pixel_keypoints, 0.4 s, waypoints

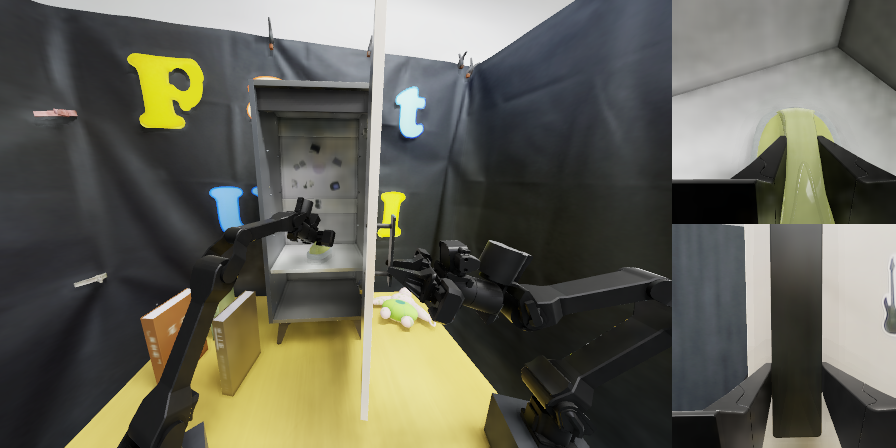R 111 86 384, -95 -29 8, 14 -22 97, 28. L -72 73 828, 34 33 88, 92 9 -38, 14. Camera 656, 0 -98 -22

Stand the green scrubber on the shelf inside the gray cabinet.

R617593499558572508555558493 L470518503486530506482530500
